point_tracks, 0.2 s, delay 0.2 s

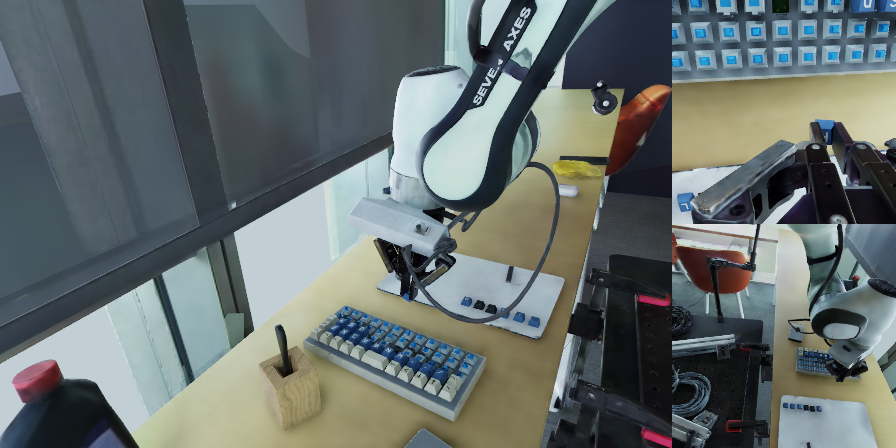R 122 108 673, 1 87 50, -79 -30 54, 14. Camera 450, -9 -91 -41
0: (416.4, 226.7, 0.614)
1: (418.9, 293.6, 0.664)
2: (400.8, 285.6, 0.682)

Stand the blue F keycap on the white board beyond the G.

0: (444.7, 207.9, 0.650)
1: (446.9, 273.6, 0.695)
2: (435.7, 270.4, 0.707)
